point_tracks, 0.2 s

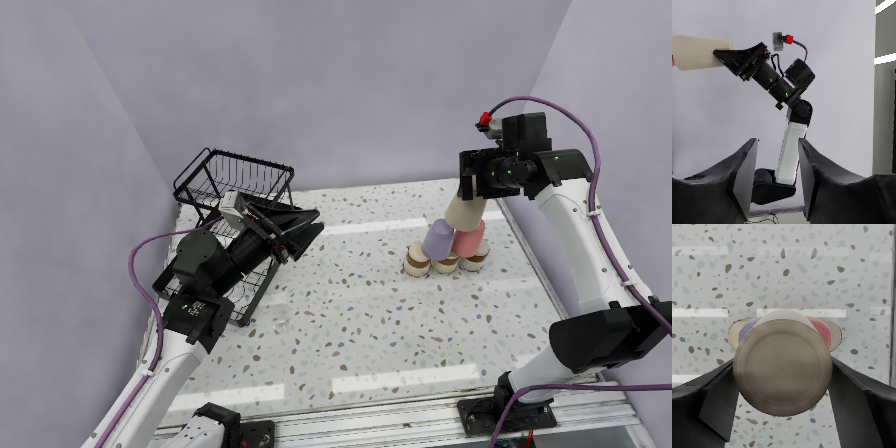R 316 -76 757, -6 -11 99, 99 -10 5, 68. L -41 -6 579, 70 -62 35, -12 -59 -80, 34. Camera 873, -3 -63 -78
0: (505.6, 191.3, 0.638)
1: (456.7, 192.3, 0.755)
2: (494.5, 188.5, 0.759)
10: (258.3, 266.7, 0.536)
11: (309.4, 210.7, 0.557)
12: (315.0, 229.5, 0.601)

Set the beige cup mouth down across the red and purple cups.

0: (505.0, 190.8, 0.639)
1: (464.1, 191.0, 0.757)
2: (486.2, 188.8, 0.759)
10: (258.3, 266.7, 0.536)
11: (309.4, 210.8, 0.558)
12: (315.0, 229.5, 0.600)
